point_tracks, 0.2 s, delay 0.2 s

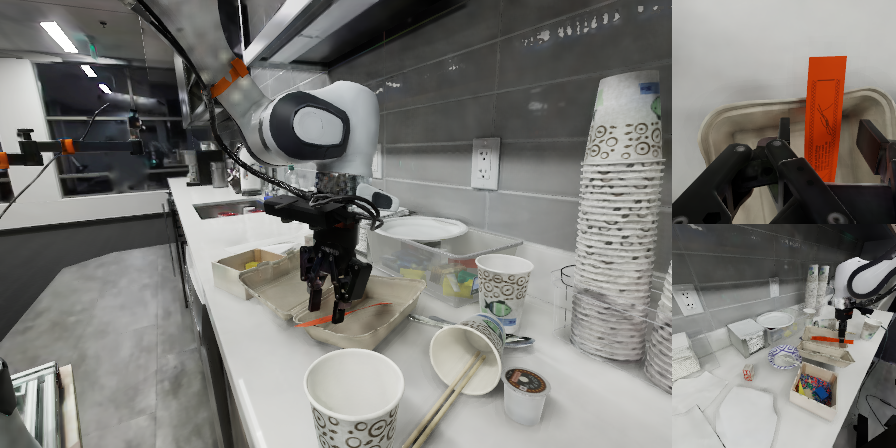R -16 139 530, -13 99 8, -70 -15 70, 53. Camera 316, -4 -97 -23
0: (335.8, 237.3, 0.520)
1: (342.2, 319.3, 0.504)
2: (311.3, 304.0, 0.555)

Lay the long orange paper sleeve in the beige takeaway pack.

0: (339.7, 208.3, 0.516)
1: (354.9, 293.4, 0.488)
2: (308.3, 274.7, 0.564)
